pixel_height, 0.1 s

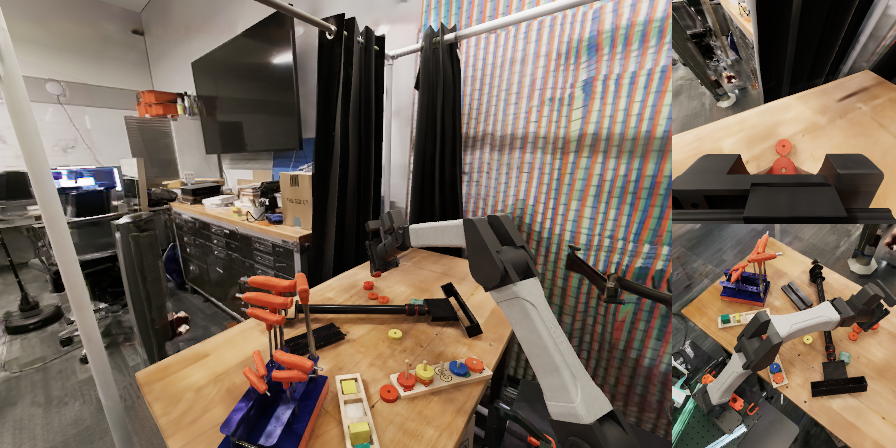R 129 383 847, -31 57 76, 93 0 38, 32. Camera 470, -1 24 97, 100 2 0

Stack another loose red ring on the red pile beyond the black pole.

R376274077498500499489
